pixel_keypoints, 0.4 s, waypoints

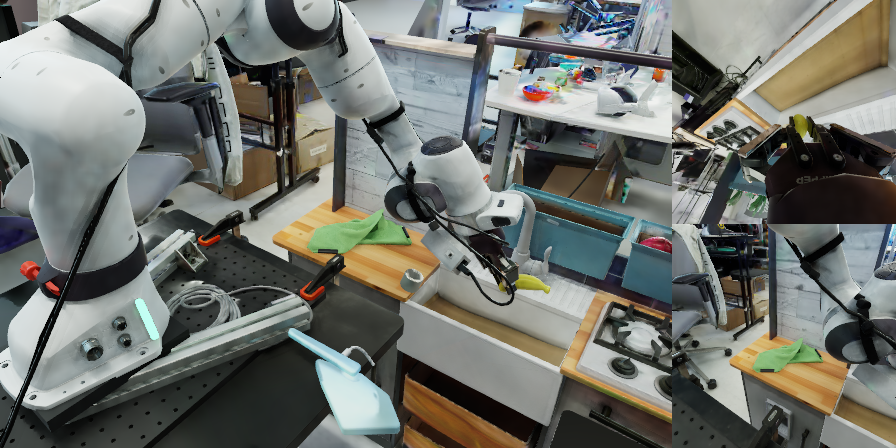R 342 122 1039, 47 76 45, -26 -36 89, 23. Camera 722, 0 -85 -53

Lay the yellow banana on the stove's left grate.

R721555440754629432749621414
